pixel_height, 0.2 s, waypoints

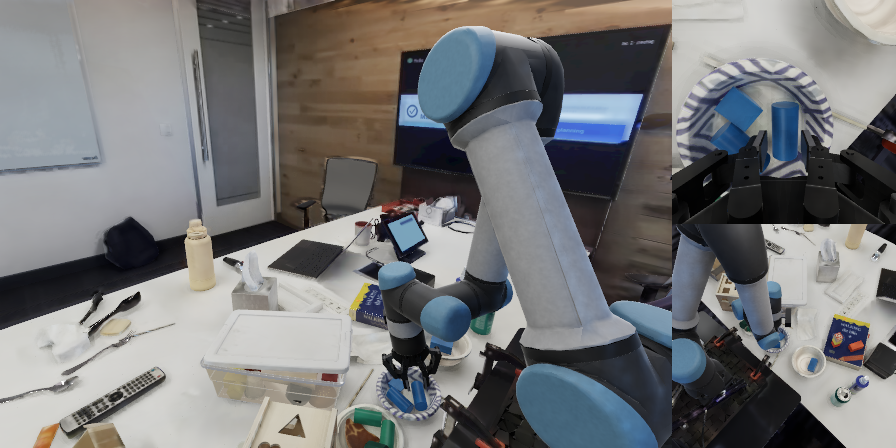R 207 600 595, 26 97 -1, 97 -26 -6, 32. Camera 662, 1 34 94, 100 -3 0

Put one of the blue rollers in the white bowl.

R418390038500501500500
